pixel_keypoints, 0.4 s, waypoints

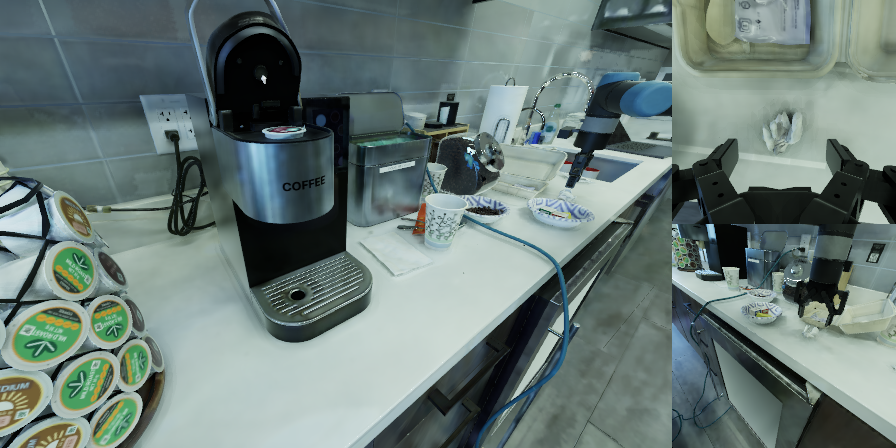R 754 -134 856, 0 88 48, 73 -33 60, 76. Camera 353, 0 -88 -48

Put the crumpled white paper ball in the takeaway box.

R744400527725461521732448527
